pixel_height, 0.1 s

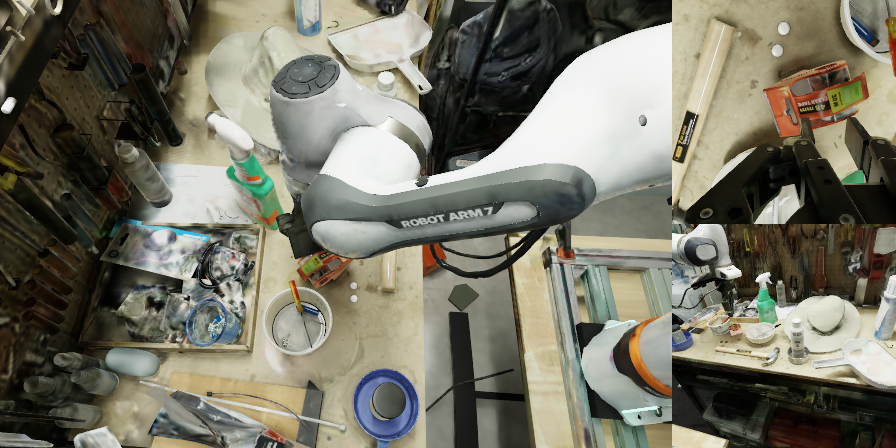R -26 658 303, 2 100 -6, -95 0 -30, 30. Camera 790, -1 89 45, 100 1 0

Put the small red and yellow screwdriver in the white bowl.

R314255136503500501499
